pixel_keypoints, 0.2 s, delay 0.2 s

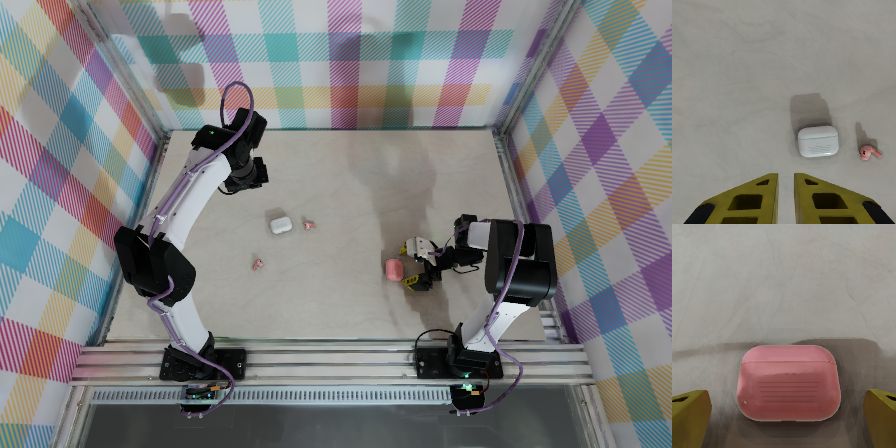R 183 115 980, -84 26 48, 2 -87 50, 76. L -213 -102 910, -8 16 98, 97 -19 11, 7. Camera 942, -1 -50 -87

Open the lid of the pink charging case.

R605552516563594512562541517 L406416500418437500410440500
